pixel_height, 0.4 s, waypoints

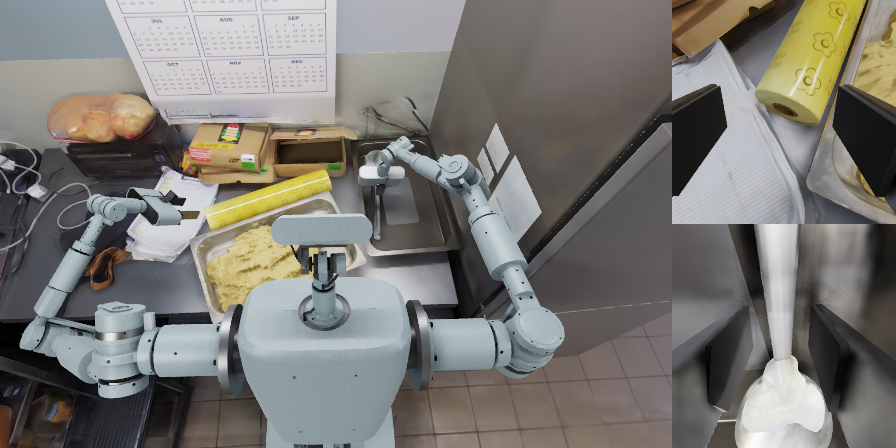R 169 1247 932, 1 95 31, -100 0 3, 37. L -484 1100 738, 45 76 47, 73 -1 -68, 70. Camera 1271, 1 85 53, 100 -1 0

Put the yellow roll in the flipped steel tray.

R375182073505501500501 L188208171500500500501
